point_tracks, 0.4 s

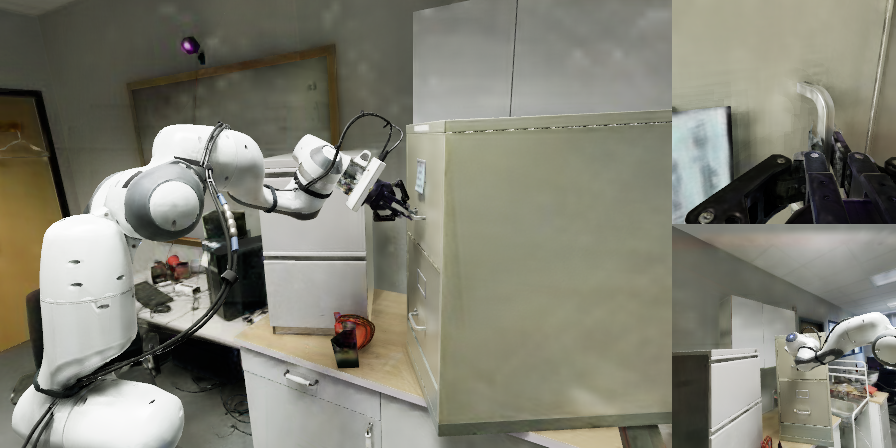R 200 -24 959, 85 51 15, -53 83 20, 12. Camera 752, -5 -97 -24
0: (373.3, 191.7, 0.941)
1: (414.2, 210.0, 0.956)
2: (407.4, 220.0, 0.962)

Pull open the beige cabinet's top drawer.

0: (355.3, 192.9, 0.946)
1: (395.3, 212.7, 0.960)
2: (391.2, 219.0, 0.964)
